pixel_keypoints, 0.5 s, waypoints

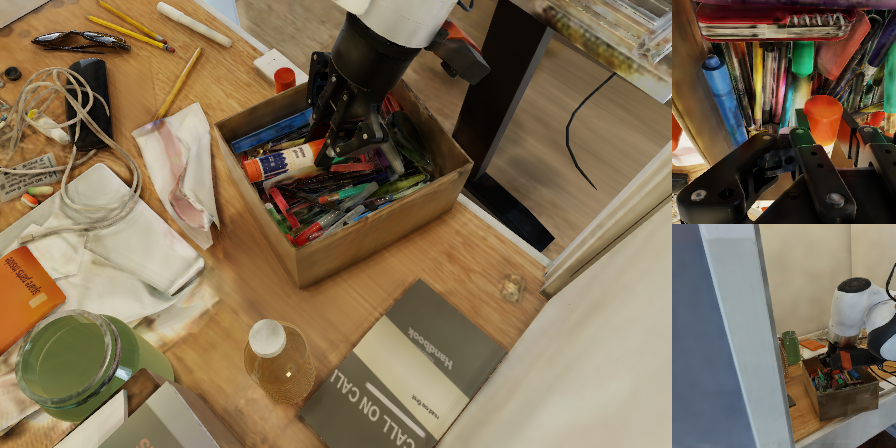R -18 -88 579, -40 59 71, 43 80 -42, 26. Camera 572, 0 -45 -89

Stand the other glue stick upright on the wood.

R474128392461275419466292431
